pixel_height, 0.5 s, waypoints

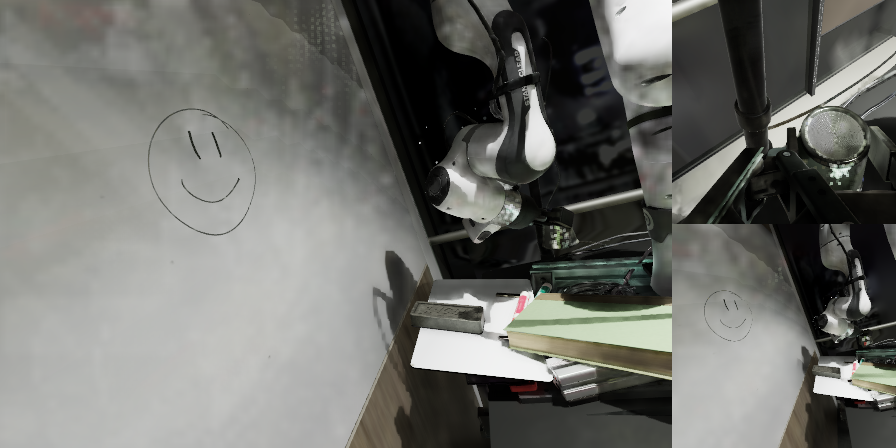R 395 324 737, 71 60 36, 43 4 -90, 55. Camera 419, -8 18 98, 92 39 0

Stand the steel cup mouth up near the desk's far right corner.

R518226118497580549460
